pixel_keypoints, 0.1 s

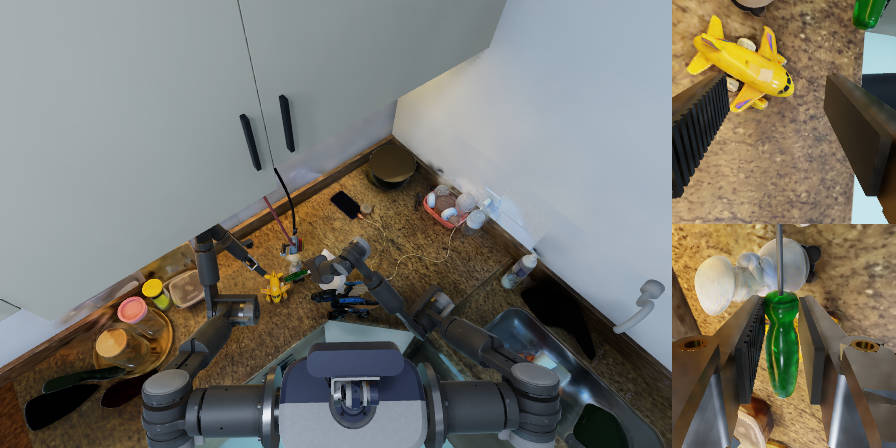R -107 167 1317, -37 16 91, 37 93 -1, 19. L -268 157 1315, 45 59 67, 57 39 -72, 52. Camera 1383, 0 -53 -85

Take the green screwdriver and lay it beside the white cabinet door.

R473575506462571506464579506 L407539492431579484426558494
